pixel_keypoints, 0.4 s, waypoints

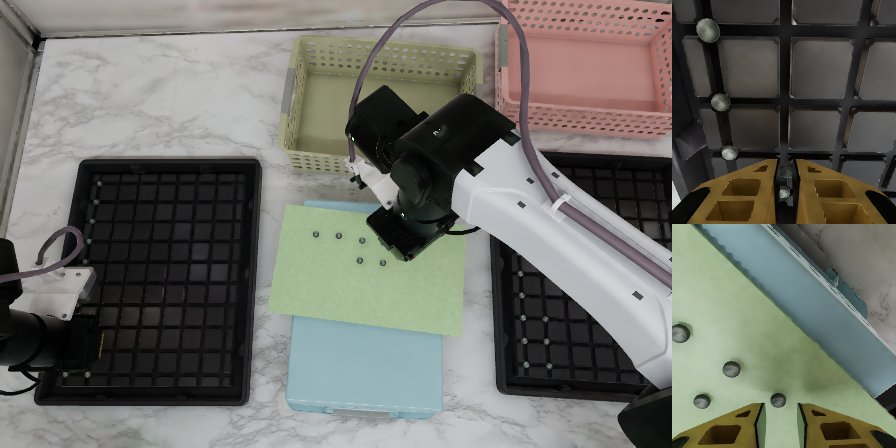R 94 17 609, 1 33 95, 78 -60 20, 18. L -343 168 638, 1 31 95, 100 0 -1, 7. Camera 694, -1 -32 -95

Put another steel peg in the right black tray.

R584477516559540512583511513 L200675513261685510246685510
